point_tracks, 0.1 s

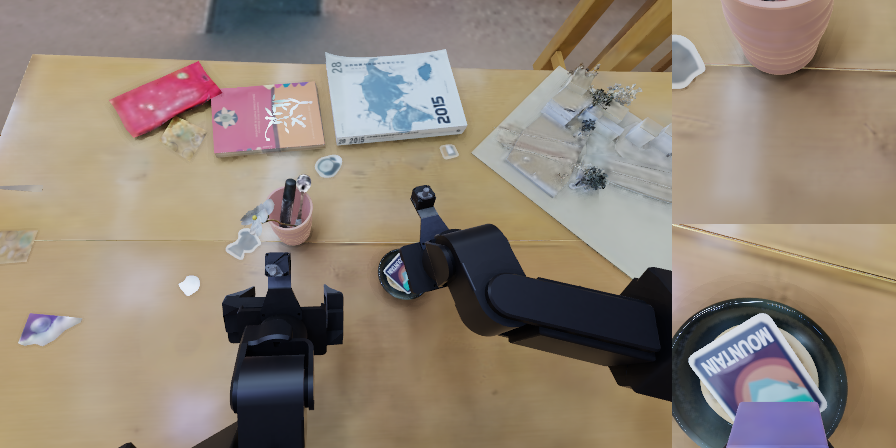R 136 67 543, -8 20 98, 97 -23 12, 27. L -67 99 481, -5 -33 94, 100 -2 5, 99. Camera 617, 3 -35 -94
0: (452.1, 259.0, 0.425)
1: (407.3, 269.7, 0.540)
2: (434.7, 262.6, 0.546)
10: (280.2, 351.9, 0.368)
11: (330.8, 292.4, 0.484)
12: (246.7, 294.8, 0.478)

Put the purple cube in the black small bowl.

0: (440.5, 260.8, 0.442)
1: (406.5, 268.8, 0.558)
2: (417.8, 265.5, 0.560)
10: (280.4, 351.7, 0.368)
11: (331.4, 292.2, 0.484)
12: (246.3, 294.6, 0.478)
